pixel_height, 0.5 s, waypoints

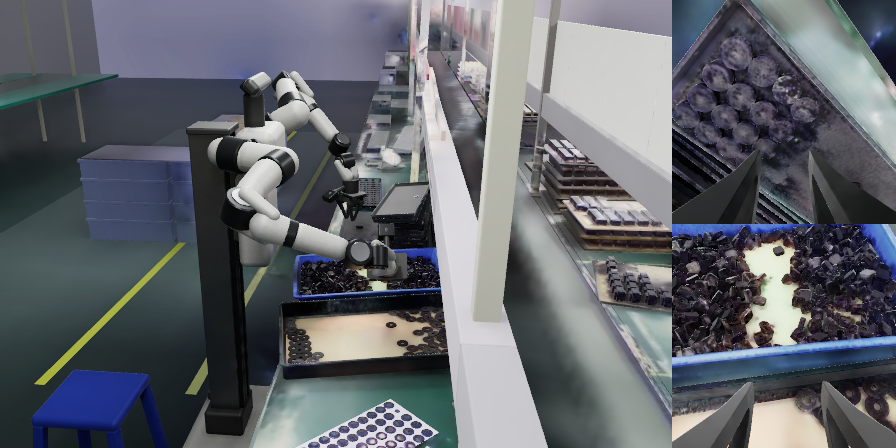R 132 689 1513, 4 57 82, 100 -2 -4, 41. L 48 713 2026, -1 100 -1, -65 0 76, 30. Camera 824, 0 34 94, 100 0 0

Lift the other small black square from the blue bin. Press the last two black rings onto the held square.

R391288103433494501501 L349233112500517500499
